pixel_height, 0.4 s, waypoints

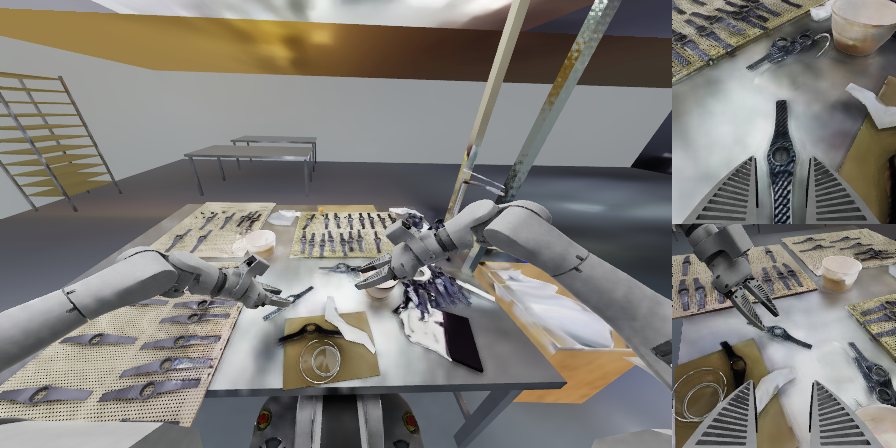R 89 432 450, -69 69 21, 29 0 96, 58. L -169 564 484, 48 75 46, 69 0 -72, 54. Base. Camera 613, 1 49 87, 100 -3 0

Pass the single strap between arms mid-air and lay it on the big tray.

R363277181500500500499 L287300023501498500492
